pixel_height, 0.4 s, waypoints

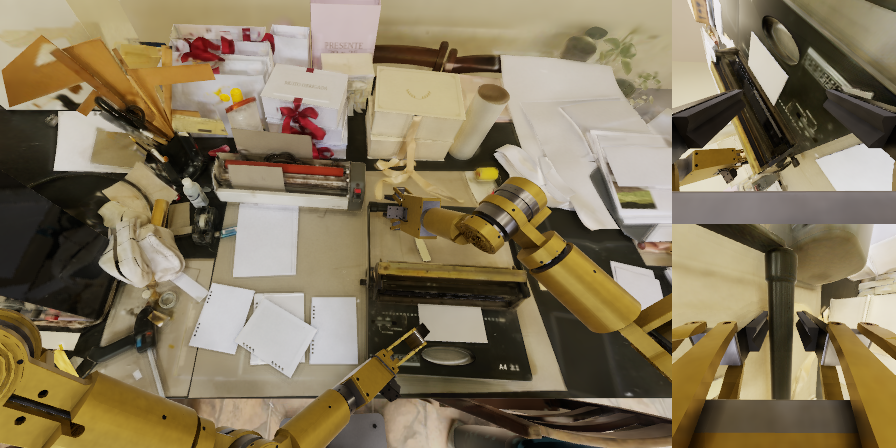R 168 659 415, -16 78 61, 3 -62 79, 36. L 172 635 72, 63 64 43, -53 77 -36, 91. Camera 703, 3 88 48, 100 -4 0

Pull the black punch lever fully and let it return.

R388207041501500500490 L407340066499499501500
